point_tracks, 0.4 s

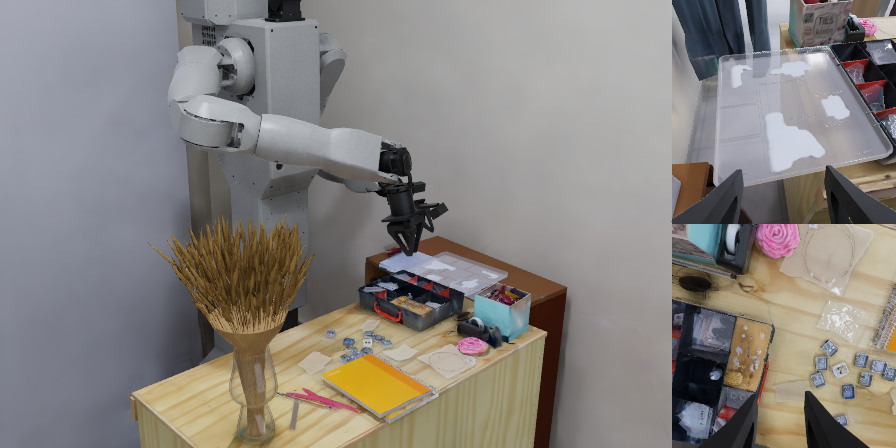R 176 60 1767, 22 96 20, -52 29 -80, 28. L 255 17 2170, 49 67 -56, -84 18 -51, 51. Base. Camera 884, 0 -94 -34
0: (400.9, 200.5, 1.743)
1: (415.5, 246.4, 1.787)
2: (406.5, 252.8, 1.748)
10: (402.0, 202.6, 2.237)
11: (414.6, 232.1, 2.152)
12: (433.7, 227.6, 2.188)
base: (0.000, 0.000, 0.000)

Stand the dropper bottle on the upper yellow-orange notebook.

0: (400.9, 200.5, 1.743)
1: (415.3, 246.5, 1.787)
2: (406.4, 252.8, 1.748)
10: (401.9, 202.6, 2.237)
11: (414.7, 232.1, 2.152)
12: (433.6, 227.6, 2.188)
base: (0.011, 0.016, 0.000)
